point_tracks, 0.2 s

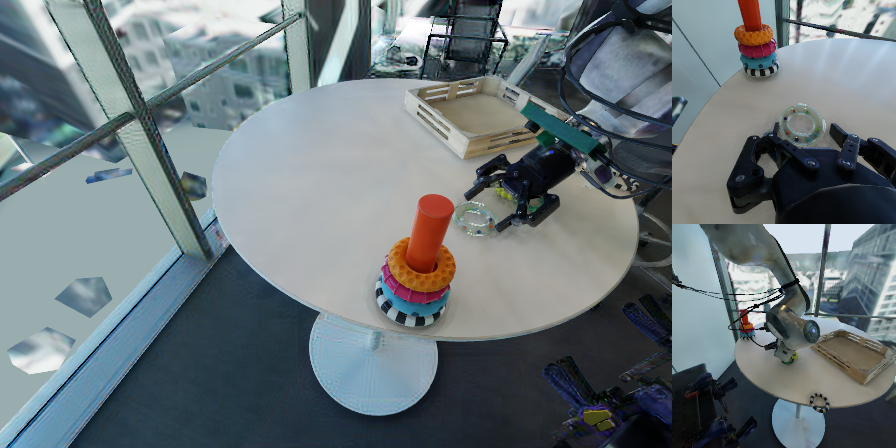R 270 -20 608, -76 61 23, -34 -67 66, 88. Camera 438, 0 -70 -71
0: (537.7, 172.0, 0.580)
1: (499.2, 233.1, 0.573)
2: (462.9, 195.7, 0.644)

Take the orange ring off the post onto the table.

0: (552.5, 160.8, 0.555)
1: (515.9, 225.7, 0.542)
2: (473.3, 188.3, 0.613)
